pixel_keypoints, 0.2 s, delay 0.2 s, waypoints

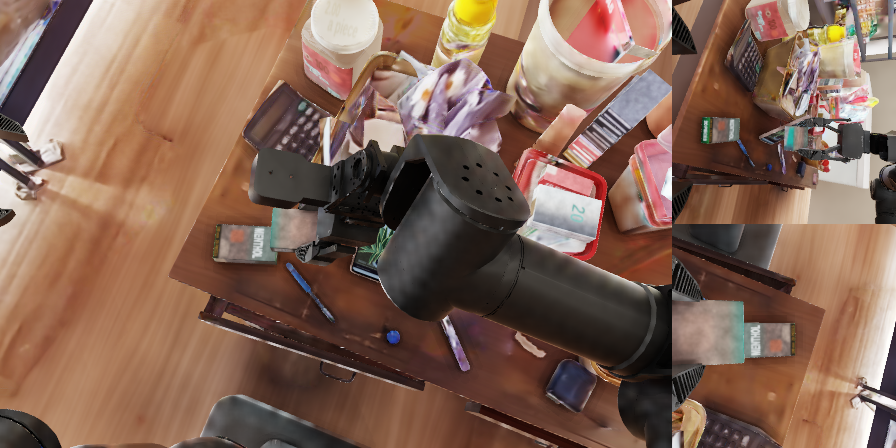R -36 8 717, -42 23 88, 5 -96 27, 47. L -372 -58 689, 94 11 32, -2 96 -28, 94. Camera 851, 0 -28 -96

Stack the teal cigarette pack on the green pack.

R479483555441546549449479547 L113408499193496499208367499
